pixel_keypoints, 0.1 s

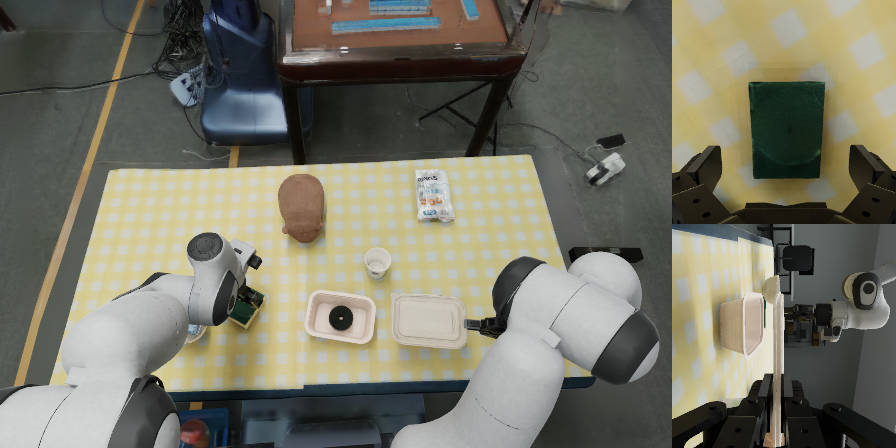R 333 248 1008, -99 -8 13, -8 -47 -88, 6. L -254 193 1091, 0 46 89, 88 42 -22, 85. Camera 1147, -1 -45 -89

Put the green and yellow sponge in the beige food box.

R686658500634651497636649503 L395588497424624496388595499
